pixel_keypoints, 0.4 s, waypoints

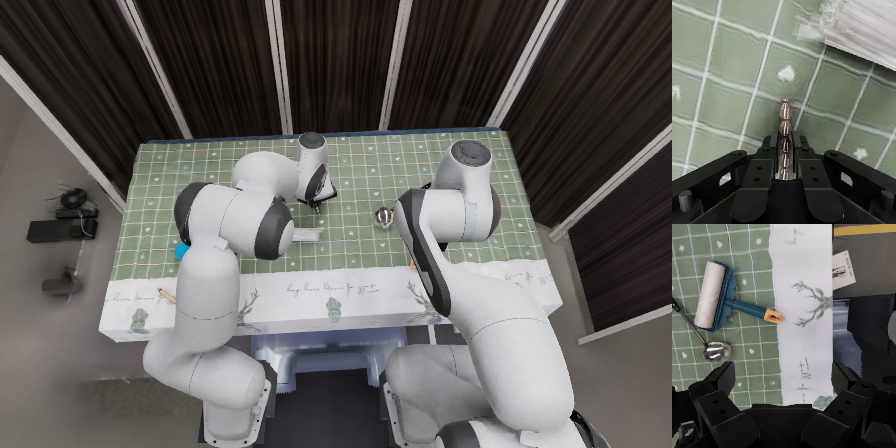R 239 16 1005, 1 43 90, -1 90 -43, 85. L -70 -72 1371, -2 46 89, -93 32 -19, 10. Camera 1215, 1 -46 -89

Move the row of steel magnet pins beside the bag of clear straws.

L479441508476471508482468507
